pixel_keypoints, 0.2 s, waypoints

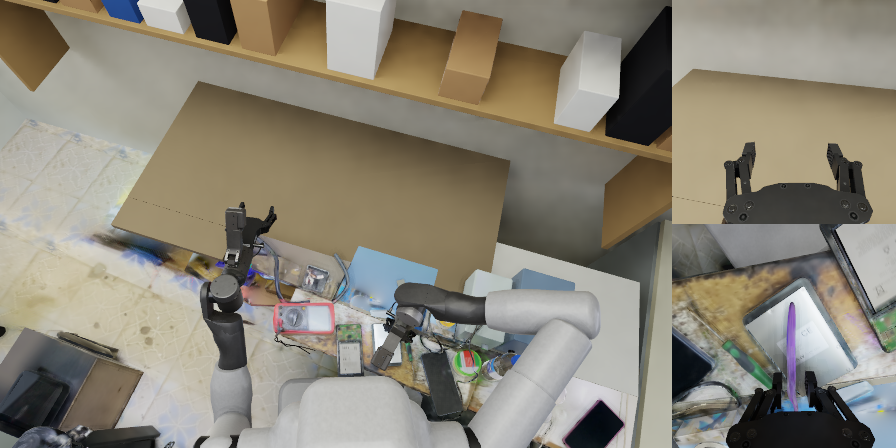R 168 315 1188, -5 50 87, -86 -46 22, 23. L -207 -41 1108, 13 -76 63, 99 13 -6, 72. Camera 1245, 0 -43 -90

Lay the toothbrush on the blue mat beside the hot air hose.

R567650507567676505550662507
